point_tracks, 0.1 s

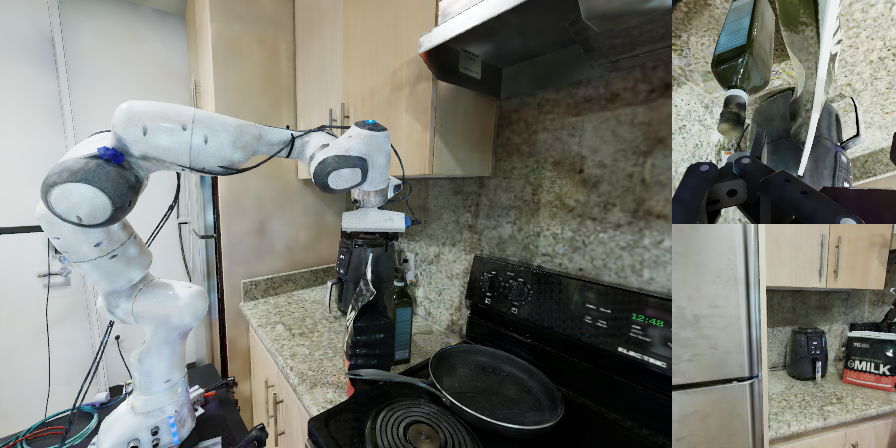R 92 71 765, 7 78 62, -99 -2 14, 88. Camera 558, 0 -99 -14
0: (369.5, 214.9, 0.691)
1: (388.9, 250.3, 0.757)
2: (349.9, 249.0, 0.772)

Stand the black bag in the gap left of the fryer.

0: (369.4, 222.5, 0.705)
1: (384.5, 256.5, 0.772)
2: (354.1, 255.4, 0.784)
